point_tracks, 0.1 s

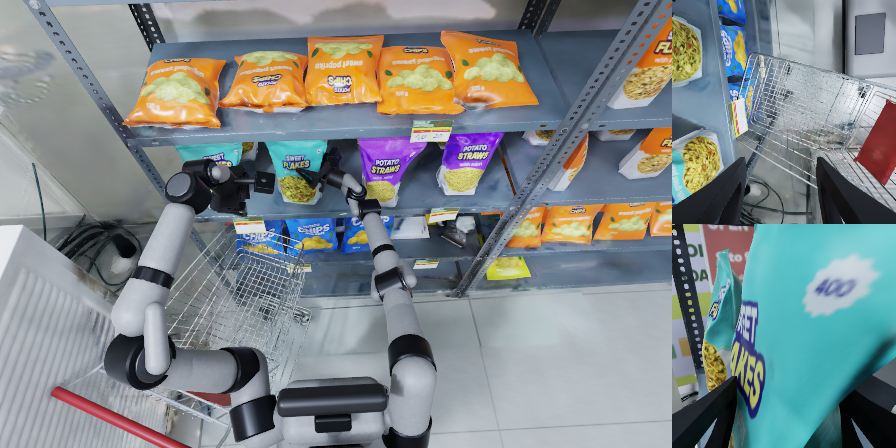R -99 -184 1225, -91 -41 9, 39 -76 52, 59. L -216 -44 941, 22 41 89, -2 91 -41, 44. Camera 1124, -1 -52 -86
0: (339.4, 179.5, 1.214)
1: (298.1, 172.9, 1.205)
2: (309.2, 155.3, 1.245)
10: (220.0, 179.3, 0.835)
11: (242.6, 217.4, 0.928)
12: (245.8, 193.2, 0.955)

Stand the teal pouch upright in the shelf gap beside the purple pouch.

0: (339.4, 179.4, 1.214)
1: (300.5, 169.1, 1.213)
2: (306.8, 159.0, 1.237)
10: (220.0, 179.3, 0.835)
11: (242.5, 217.5, 0.928)
12: (245.8, 193.0, 0.955)
